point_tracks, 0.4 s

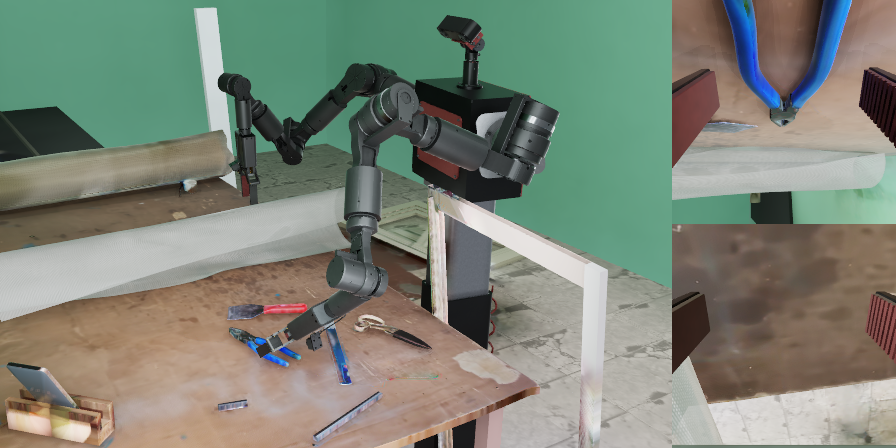R -267 -70 2336, 3 93 37, -36 -33 87, 86. L -135 266 1650, -58 44 68, -65 25 -72, 80. Camera 842, 0 -94 -34
0: (247.3, 164.4, 2.292)
1: (254.7, 206.7, 2.290)
2: (245.8, 196.3, 2.382)
10: (304.7, 326.0, 1.568)
11: (257.8, 353.5, 1.614)
12: (290.2, 336.7, 1.686)

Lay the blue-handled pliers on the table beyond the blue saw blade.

0: (247.6, 165.1, 2.291)
1: (255.1, 207.3, 2.290)
2: (246.2, 196.9, 2.381)
10: (307.6, 316.8, 1.553)
11: (260.5, 345.2, 1.600)
12: (292.9, 328.4, 1.671)
